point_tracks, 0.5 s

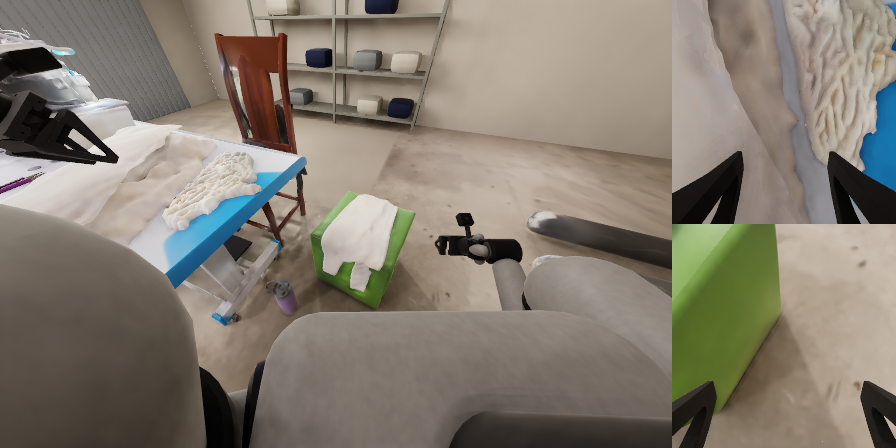R 428 75 714, -1 3 100, 100 0 1, 89. L -408 -114 321, 23 25 94, 97 4 -25, 54. Base. Camera 277, 0 -69 -72
0: (471.9, 246.8, 0.594)
1: (434.5, 243.9, 0.713)
2: (463.0, 243.7, 0.715)
10: (-56.7, 93.7, 0.209)
11: (111.7, 156.1, 0.312)
12: (83.4, 158.0, 0.331)
base: (0.000, 0.000, 0.000)

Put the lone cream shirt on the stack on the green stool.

0: (471.9, 246.8, 0.594)
1: (434.4, 243.9, 0.714)
2: (462.9, 243.8, 0.715)
10: (-57.0, 93.4, 0.208)
11: (111.6, 156.0, 0.312)
12: (83.3, 157.8, 0.330)
base: (0.023, -0.010, -0.001)
